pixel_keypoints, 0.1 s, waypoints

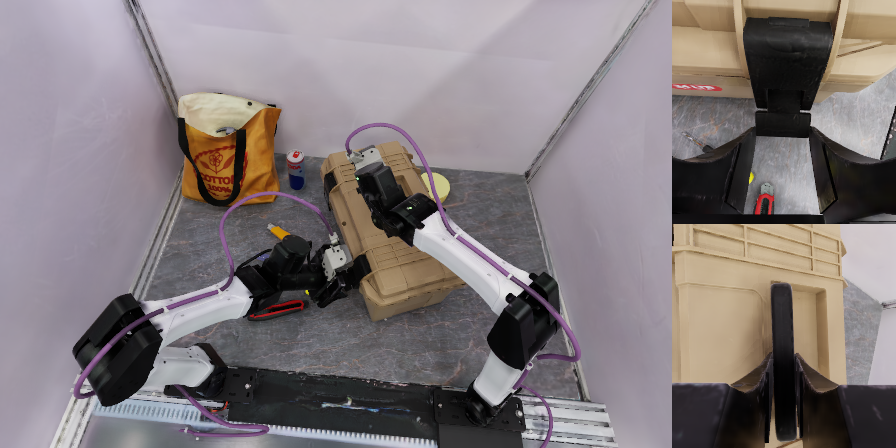R 121 -58 887, 5 -38 92, 88 -41 -22, 18. L 10 138 886, 82 4 57, 33 78 -53, 51. Camera 953, 3 -55 -84

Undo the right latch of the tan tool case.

R555492503547469501555462505 L461585469509602478500566474
